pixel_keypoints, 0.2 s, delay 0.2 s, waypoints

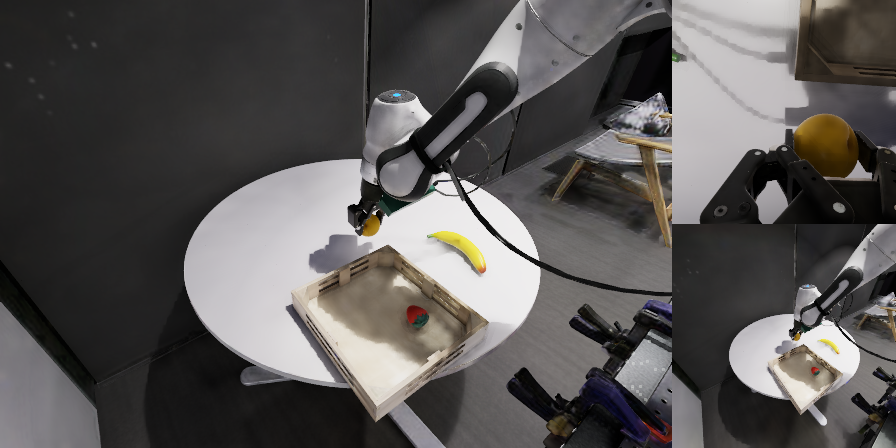R 84 7 841, -7 69 72, -81 38 -45, 57. Camera 588, -4 -82 -57

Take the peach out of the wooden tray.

R532444568531492549520500570
